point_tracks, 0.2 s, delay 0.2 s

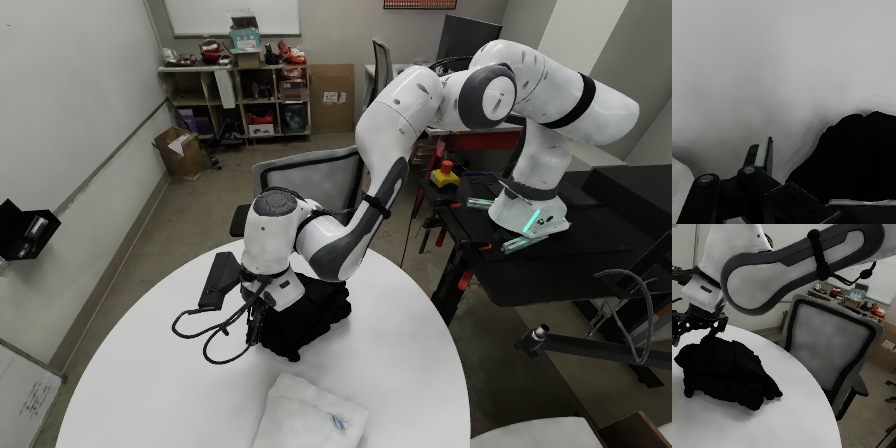R -187 234 645, -27 79 55, -10 -59 80, 88. Camera 694, 1 -76 -65
0: (260.6, 292.0, 0.579)
1: (251.1, 348.7, 0.602)
2: (257.1, 306.8, 0.688)

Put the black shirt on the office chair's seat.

0: (263.5, 293.4, 0.577)
1: (254.1, 351.6, 0.596)
2: (259.9, 310.0, 0.684)
